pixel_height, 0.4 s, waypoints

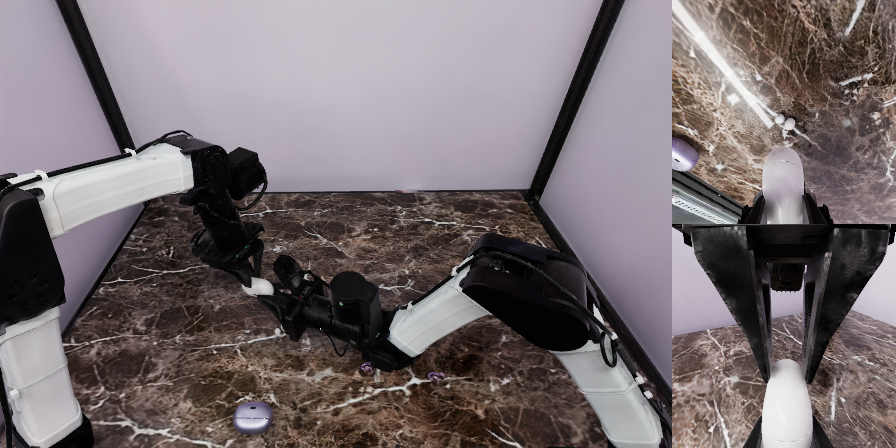R -131 536 444, -89 6 45, 45 -2 89, 24. L -161 509 459, 22 97 -9, 45 -2 89, 22. Camera 651, -1 64 77, 100 1 0

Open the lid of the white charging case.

R267295115490503506476 L248279144525493486495
